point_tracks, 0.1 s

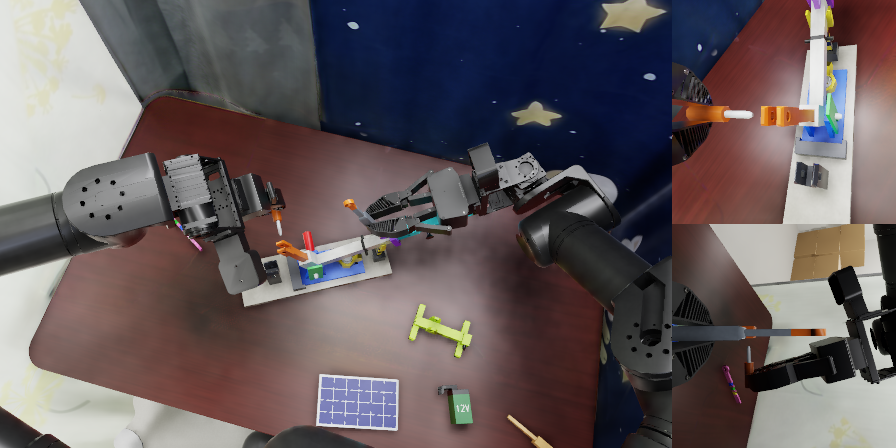R 59 -4 822, -95 28 13, -22 -91 35, 12. L -105 -32 855, 28 -1 96, -91 32 27, 13. Camera 969, 0 -36 -93
0: (448.9, 199.6, 0.807)
1: (376.2, 230.7, 0.817)
2: (371.2, 212.1, 0.828)
10: (237.2, 201.6, 0.740)
11: (262.7, 207.5, 0.859)
12: (280.2, 200.9, 0.851)

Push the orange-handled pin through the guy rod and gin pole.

0: (451.4, 198.6, 0.805)
1: (377.5, 226.2, 0.817)
2: (374.4, 214.5, 0.824)
10: (237.1, 201.8, 0.740)
11: (266.1, 206.3, 0.858)
12: (276.8, 202.3, 0.852)
